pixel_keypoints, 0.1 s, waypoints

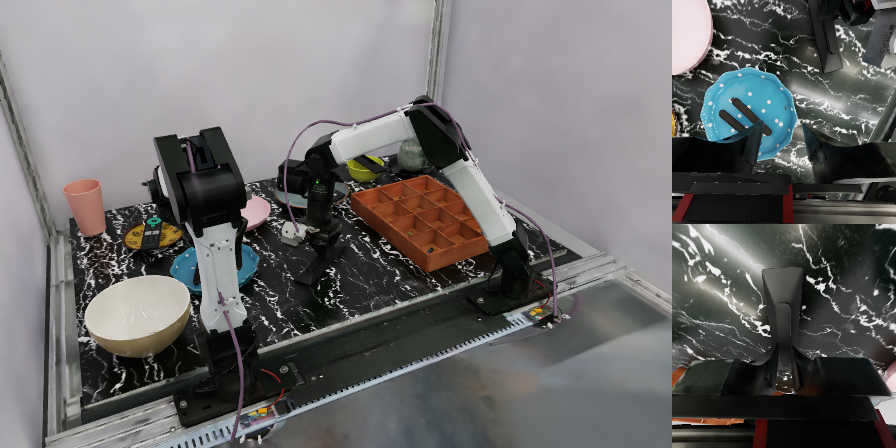R -32 66 1214, -10 93 34, -89 -24 39, 16. L -228 69 1111, 49 35 80, 74 32 -59, 61. Camera 705, 0 -86 -51

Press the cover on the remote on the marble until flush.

R491469499497547496476538503 L354522500407560498382538502
